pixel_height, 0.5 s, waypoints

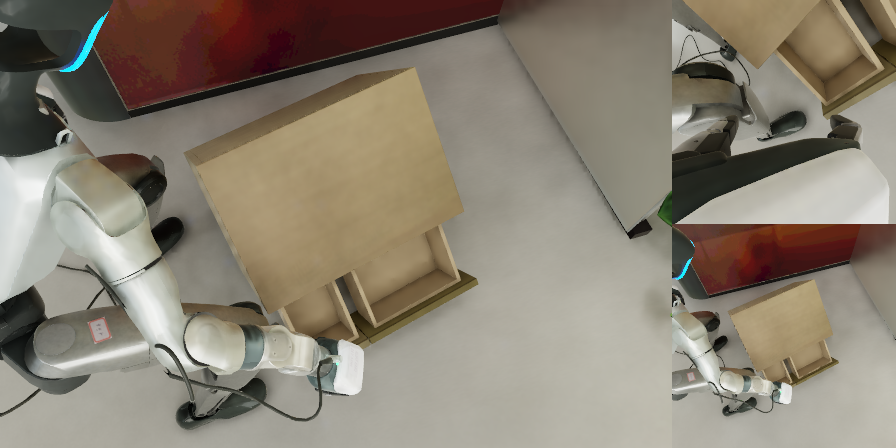R -51 1044 256, -50 76 42, 82 57 -5, 95, tips -14 76 181, -10 189 173, -18 119 111, -38 113 100, -60 114 95. L -578 958 648, 14 83 -54, 9 53 84, 99, tips -3 71 183, -7 188 180, 3 113 110, 24 115 104, 44 119 101. Camera 1346, -1 90 44, 100 1 0

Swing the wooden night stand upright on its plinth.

R324325301515529507500 L075110428513516493500
